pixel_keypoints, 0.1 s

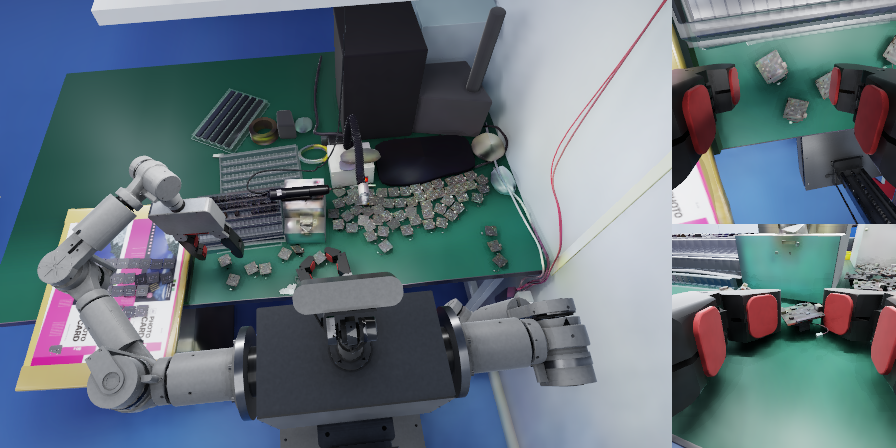R -73 110 1396, -36 -66 66, 93 -33 18, 10. L -374 92 1331, 16 49 86, 99 -3 -17, 106. Camera 1284, -2 -50 -87

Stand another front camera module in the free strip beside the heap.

R491587499476549499481546498 L370518502404542501368543501
